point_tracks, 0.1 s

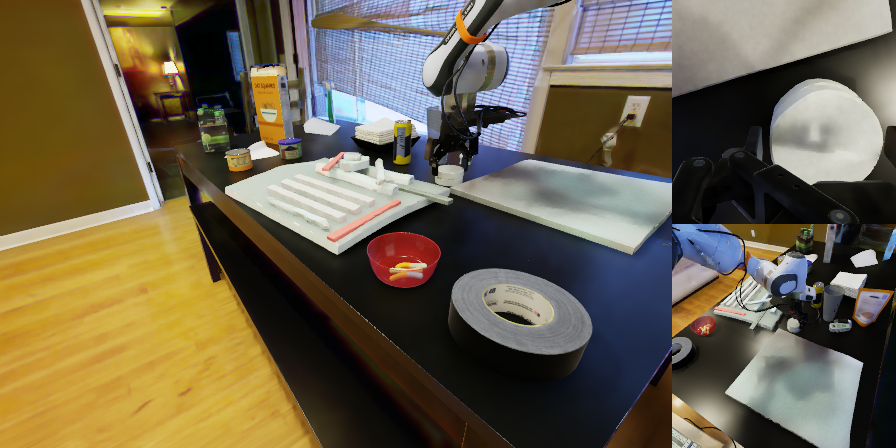R 322 -144 918, 6 89 45, -96 17 -21, 88. Camera 337, -6 -89 -46
0: (454.0, 129.8, 0.864)
1: (466.3, 170.5, 0.929)
2: (432.4, 175.8, 0.907)

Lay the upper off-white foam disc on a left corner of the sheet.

0: (453.7, 128.9, 0.864)
1: (465.9, 169.6, 0.929)
2: (432.0, 174.9, 0.906)
